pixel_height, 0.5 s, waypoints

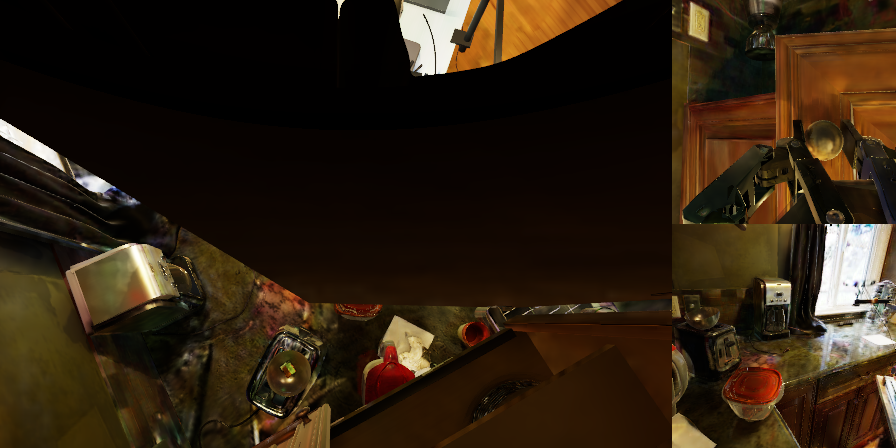R -20 799 66, -11 43 -90, 99 0 -12, 31. Camera 1396, 0 97 23, 100 0 0

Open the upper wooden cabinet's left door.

R336245600496520502469
